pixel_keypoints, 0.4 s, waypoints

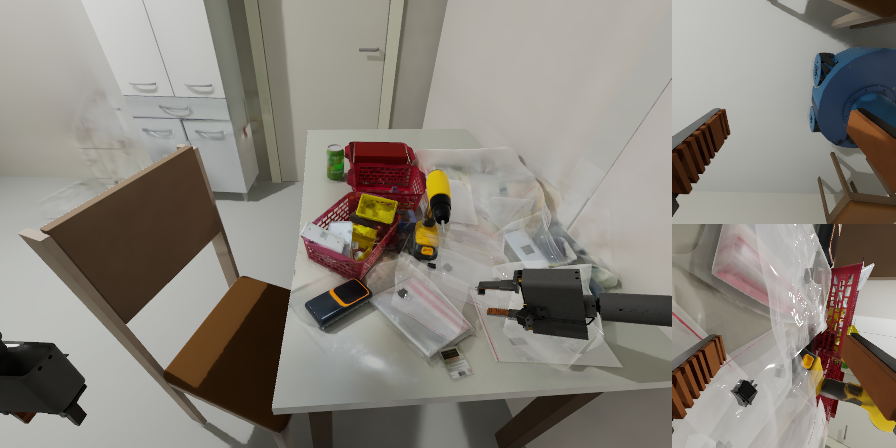R 321 156 605, -76 9 64, -42 -83 -38, 68. L -420 283 430, -3 82 56, 100 4 -1, 68. Base. Camera 575, 0 -77 -64

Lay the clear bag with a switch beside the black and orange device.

R721616514654630513646584511 L169720501 B500500499
